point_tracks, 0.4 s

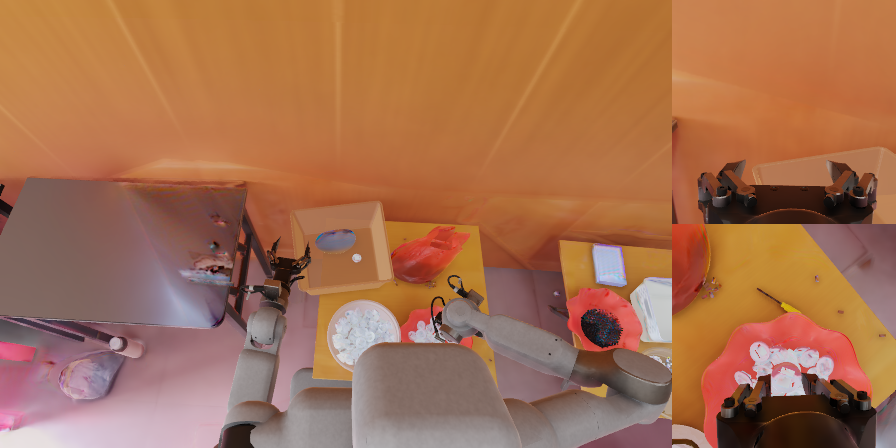R 342 328 1261, 11 34 94, 77 57 -29, 33. L -129 51 1243, 17 -73 66, 98 14 -10, 88. Camera 1403, -1 -44 -90
0: (451.2, 324.4, 1.149)
1: (438.0, 323.0, 1.269)
2: (452.2, 333.8, 1.253)
10: (284.2, 271.8, 1.164)
11: (311.2, 242.9, 1.238)
12: (277.3, 237.9, 1.249)

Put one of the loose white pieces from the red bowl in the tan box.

0: (421.3, 299.0, 1.140)
1: (410.1, 299.7, 1.258)
2: (422.1, 306.7, 1.250)
